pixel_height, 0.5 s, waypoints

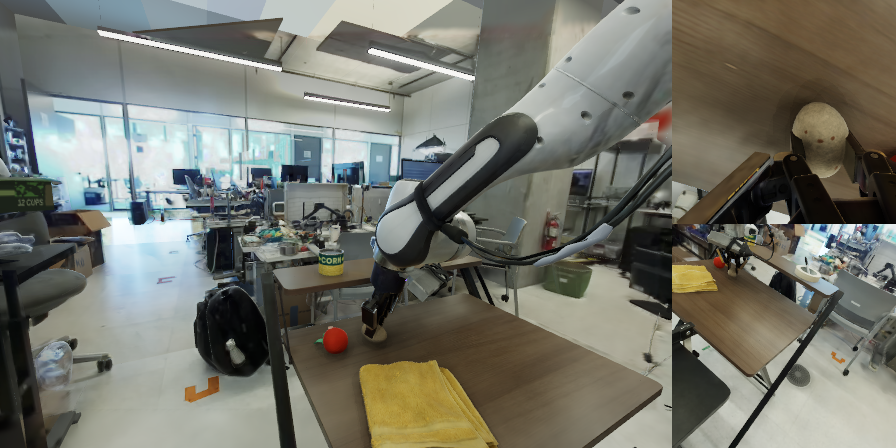R 97 340 571, -17 98 12, -60 -1 -80, 32. Camera 372, 0 17 99, 100 -3 0

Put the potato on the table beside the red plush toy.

R374329031500500500468
